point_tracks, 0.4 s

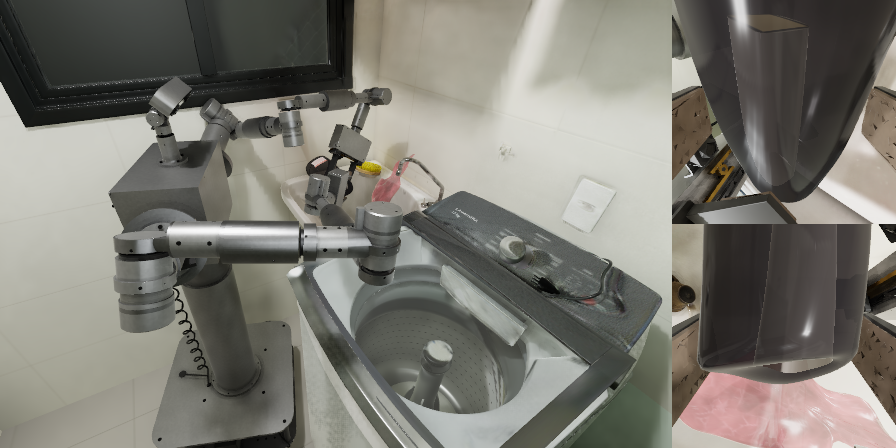R 31 -126 1129, 30 -29 91, 20 -91 -36, 68. L 12 -169 1161, -34 94 5, 70 22 68, 78. Camera 645, 0 -83 -56
0: (334.4, 194.8, 1.020)
1: (342.4, 199.4, 1.145)
2: (347.8, 175.1, 1.113)
10: (350.7, 144.3, 1.155)
11: (348.5, 180.7, 1.195)
12: (329.4, 172.0, 1.128)

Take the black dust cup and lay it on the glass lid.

0: (334.4, 195.0, 1.020)
1: (343.6, 194.1, 1.138)
2: (346.5, 181.0, 1.120)
